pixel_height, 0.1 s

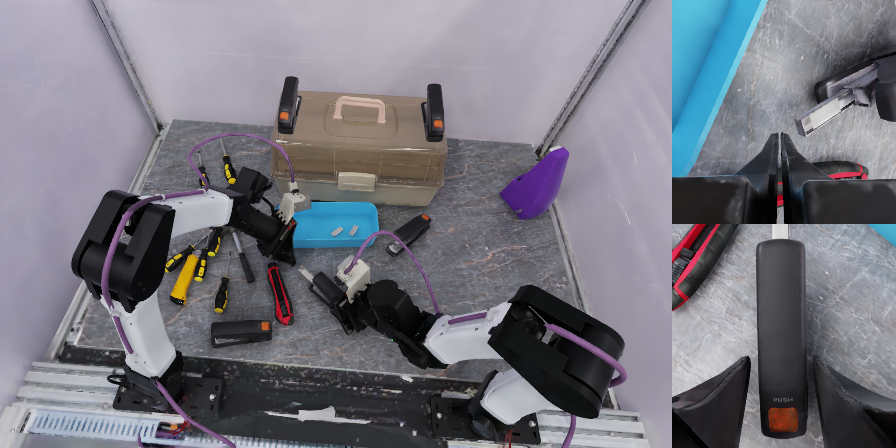R 22 812 335, -65 47 60, 68 1 73, 47. L -89 809 440, 71 70 -2, 43 -46 -78, 0. Camera 854, 1 83 55, 100 -1 0

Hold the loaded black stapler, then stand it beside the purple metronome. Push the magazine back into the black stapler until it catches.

R339299048503500501501 L295256046503501499500
